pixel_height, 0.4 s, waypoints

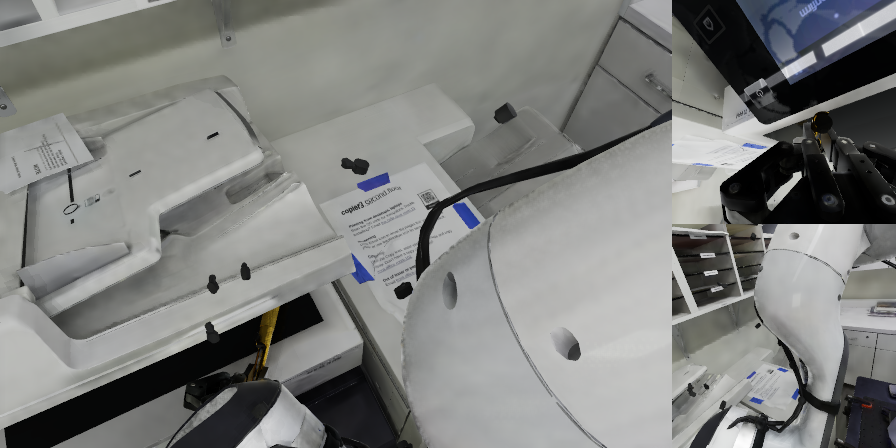R -102 646 208, 6 74 67, -98 -8 18, 14. Camera 692, 0 82 57, 100 0 0

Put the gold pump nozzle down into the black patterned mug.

R368360167457488488486
